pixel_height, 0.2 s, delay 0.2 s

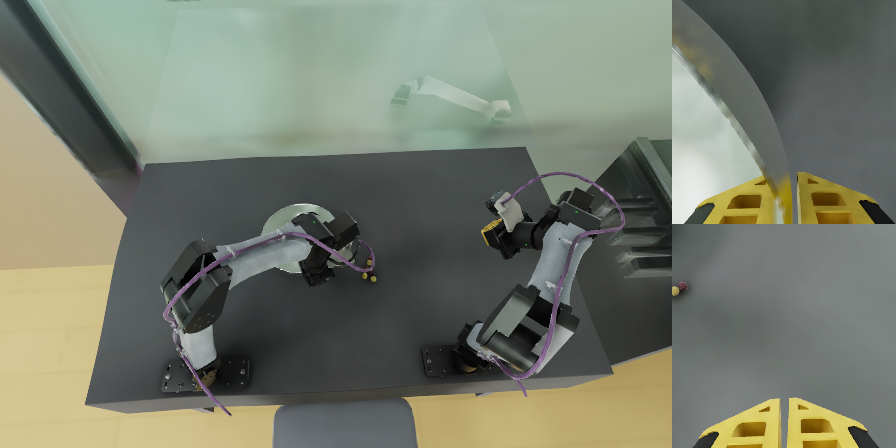R 352 792 451, -48 72 50, 73 0 69, 0. L -57 905 398, -8 99 14, 38 16 -91, 6. Camera 986, 0 86 51, 100 0 0

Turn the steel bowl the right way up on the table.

R487232194500500500500 L305274080499500499494
